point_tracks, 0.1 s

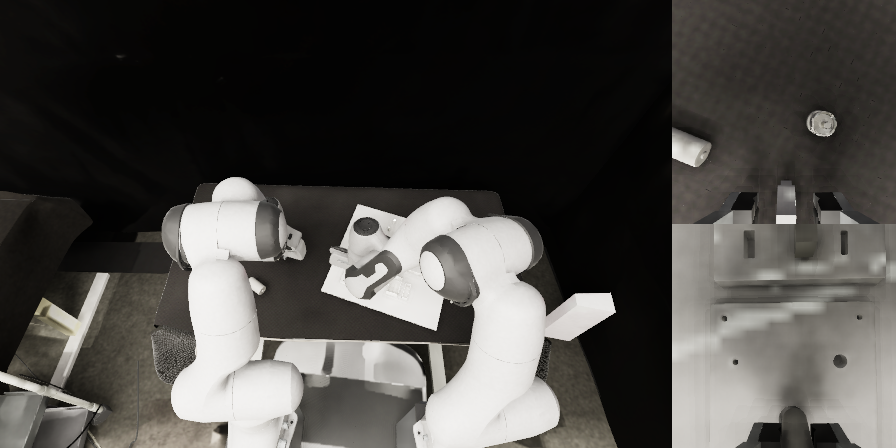R 78 166 1237, -1 57 82, 94 29 -19, 15. L -199 105 1301, -1 57 82, 95 25 -17, 30. Camera 1152, 1 -57 -82
0: (362.1, 256.5, 1.139)
1: (354.6, 273.1, 1.241)
2: (364.9, 276.5, 1.234)
10: (273.7, 235.4, 1.202)
11: (284.9, 256.3, 1.296)
12: (271.4, 252.4, 1.305)

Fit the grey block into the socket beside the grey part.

0: (361.9, 257.3, 1.139)
1: (356.6, 274.7, 1.240)
2: (362.4, 276.6, 1.236)
10: (273.6, 235.4, 1.198)
11: (285.2, 256.5, 1.293)
12: (270.8, 252.4, 1.301)
